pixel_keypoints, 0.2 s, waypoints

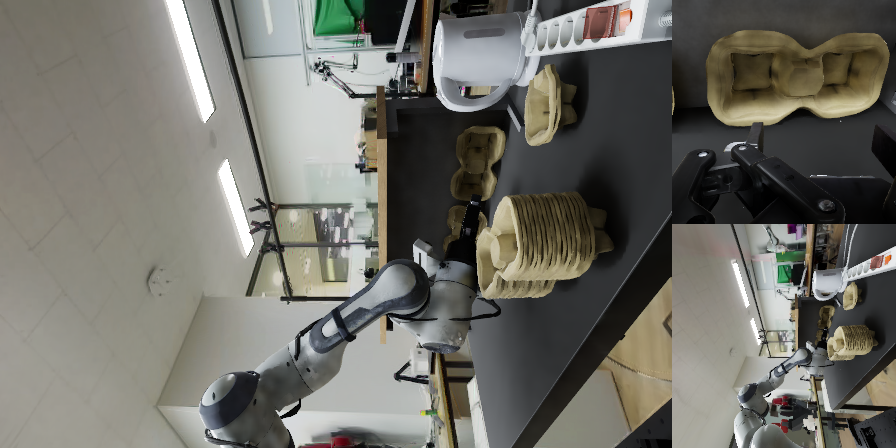R 325 -42 917, 34 -83 44, -19 -52 -83, 82. Camera 298, -99 1 11

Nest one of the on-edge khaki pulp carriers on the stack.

R626518518635476520639435517
